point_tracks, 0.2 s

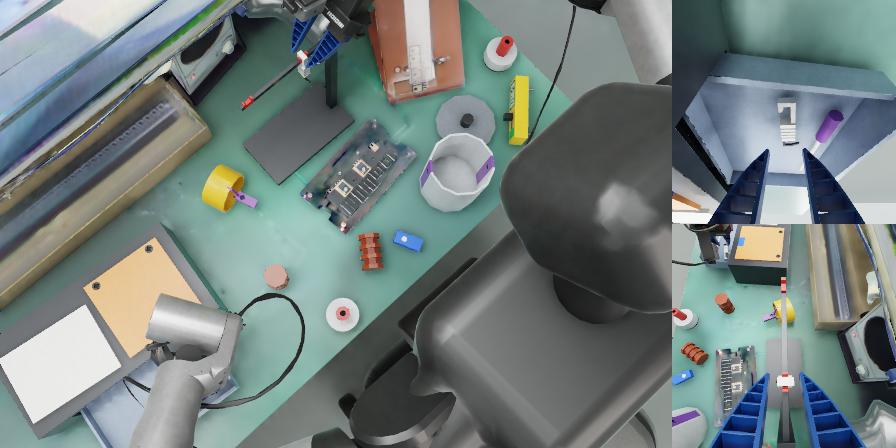R -46 -261 964, -47 56 68, -67 -73 14, 30. L -275 271 1105, -29 46 84, 72 68 -12, 32. Camera 1202, 0 -19 -98
0: (343.7, -11.3, 0.883)
1: (316.6, 64.0, 0.961)
2: (295.1, 41.5, 0.968)
10: (184.7, 359.8, 1.004)
11: (188.8, 389.8, 1.101)
12: (168.2, 368.7, 1.108)

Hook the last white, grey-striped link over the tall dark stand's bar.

0: (349.8, -23.4, 0.866)
1: (321.6, 54.4, 0.943)
2: (299.3, 31.2, 0.950)
10: (184.6, 363.9, 1.024)
11: (188.8, 393.5, 1.120)
12: (168.5, 372.7, 1.127)
